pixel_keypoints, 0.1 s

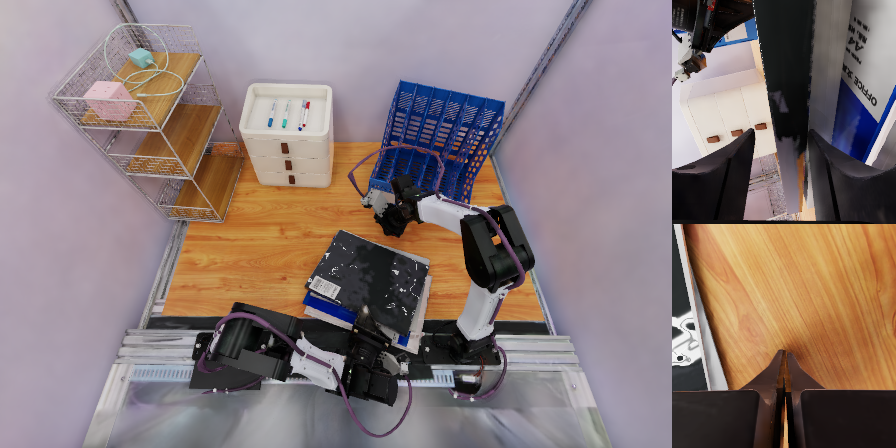R 165 25 962, -42 24 87, 46 -77 44, 0. L 78 244 794, 41 -59 70, -14 71 69, 36. Camera 860, -1 -51 -86

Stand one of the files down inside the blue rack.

R573502506550520505552513505 L512693493527638489531626495
